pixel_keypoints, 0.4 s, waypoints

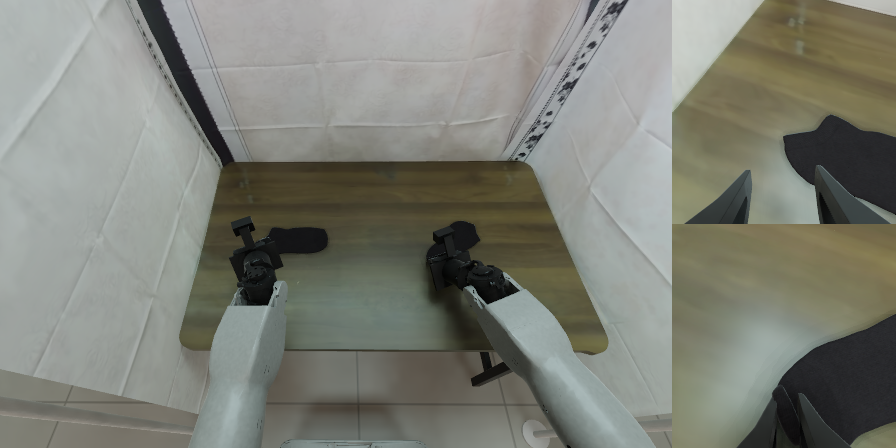R 253 98 863, -24 -13 96, 93 -32 18, 13. L -200 56 810, -30 -32 90, 92 -33 19, 39. Base. Head 0 56. Camera 797, 0 -56 -83

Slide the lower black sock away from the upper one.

R618567521596547524603546518 L408590462428546466400553473 B500500500
